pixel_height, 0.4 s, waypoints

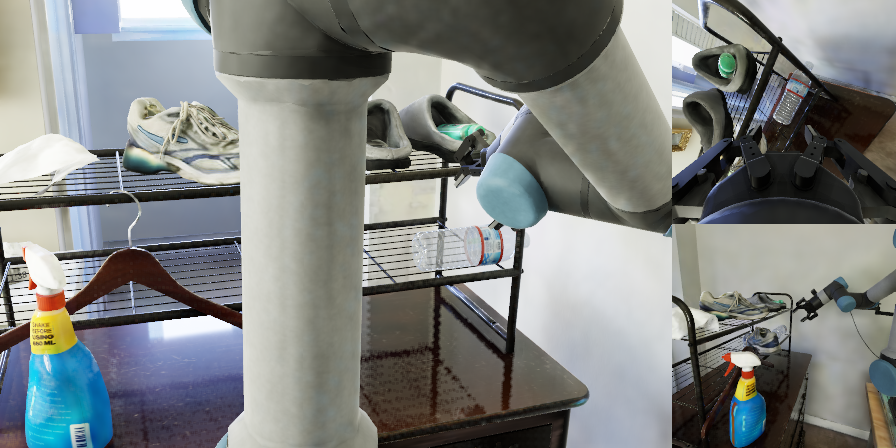R 201 299 985, -21 65 73, 59 68 -44, 67. Camera 588, 0 32 95, 100 0 0

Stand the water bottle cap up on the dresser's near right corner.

R474253191479538540501
